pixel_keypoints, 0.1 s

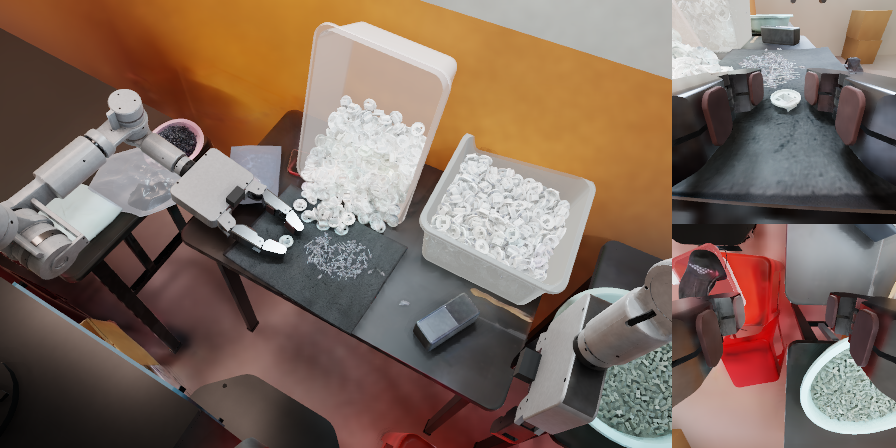R 300 296 771, 0 52 85, 50 -74 45, 101. L -105 39 1040, 82 56 -5, -53 74 -42, 56. Camera 932, 0 -53 -85

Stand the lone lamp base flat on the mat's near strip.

R702736500663809500686713500 L412482500446542502463510498
